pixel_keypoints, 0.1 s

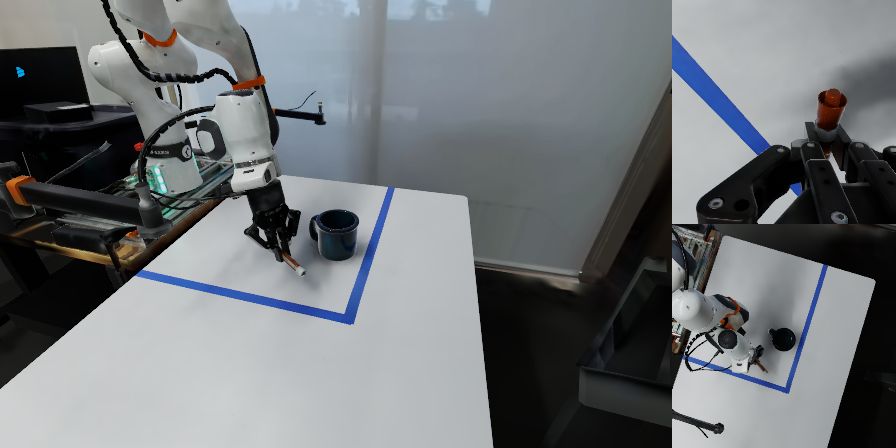R -118 67 754, 21 92 32, 73 -37 58, 17. Camera 517, 0 -85 -53

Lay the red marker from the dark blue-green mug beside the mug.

R438495514449571519457566506
